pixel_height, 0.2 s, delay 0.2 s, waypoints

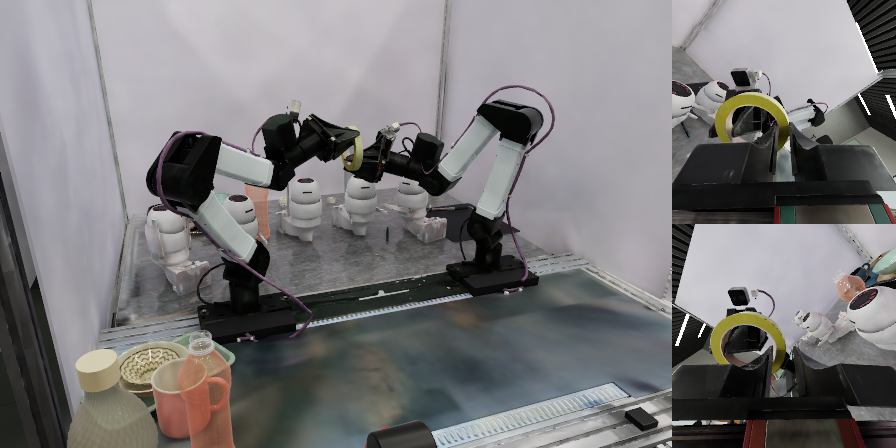R 39 318 1242, -96 -26 5, -19 80 57, 32. L 37 238 1185, 70 -30 65, 21 -78 -59, 16. Camera 584, 0 37 93, 100 0 0

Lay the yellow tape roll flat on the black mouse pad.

R349158274503501502490 L351135347500500500484
